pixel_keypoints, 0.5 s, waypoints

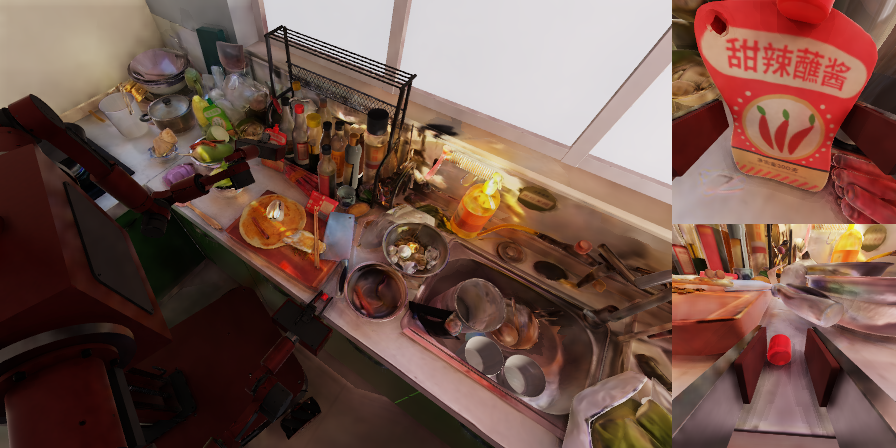R -34 226 928, 57 -57 60, 82 48 -32, 31. L -242 -305 1188, 24 -36 90, 96 24 -17, 92. Camera 910, 0 -56 -83

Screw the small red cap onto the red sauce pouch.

R464656501486608495492614505 L423389500449387501425379500
